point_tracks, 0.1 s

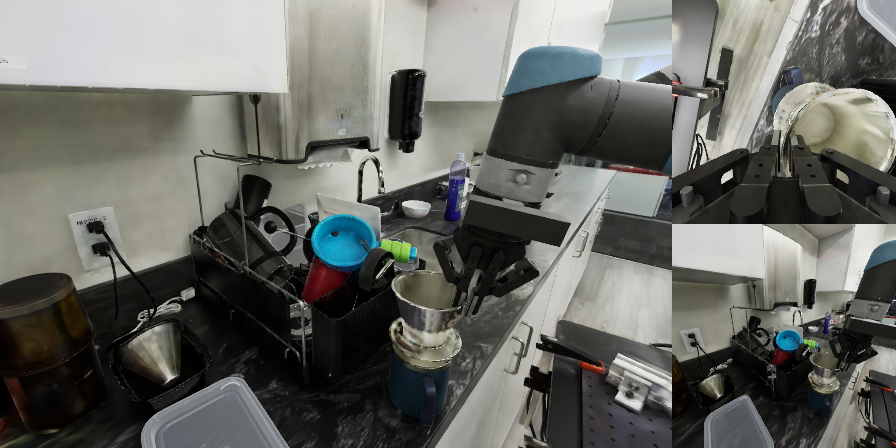R 177 104 439, -15 91 39, -93 -26 25, 6. Camera 588, 0 -94 -34
0: (497.0, 219.8, 0.392)
1: (476.6, 304.0, 0.435)
2: (456.4, 297.7, 0.442)

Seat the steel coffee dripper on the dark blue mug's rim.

0: (495.2, 225.6, 0.394)
1: (473.0, 308.2, 0.438)
2: (457.5, 303.4, 0.443)
